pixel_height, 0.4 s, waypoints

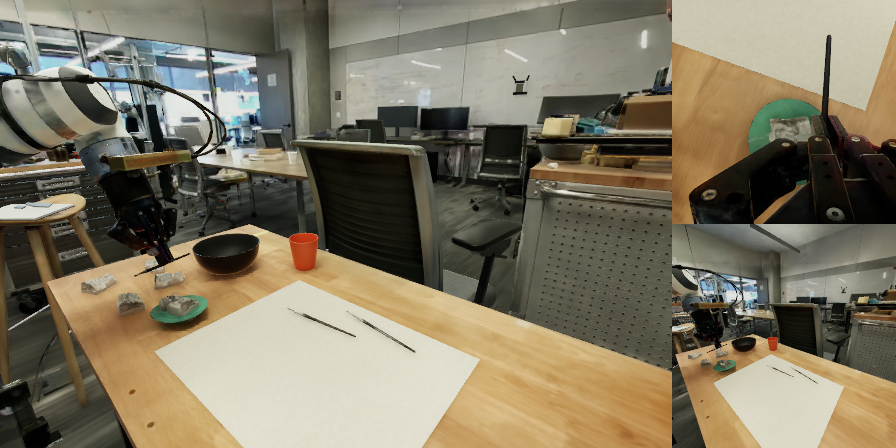R -322 244 565, 39 91 -16, -37 0 -93, 4. Camera 387, -1 31 95, 100 2 0

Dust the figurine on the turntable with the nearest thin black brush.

R179246165488500469496
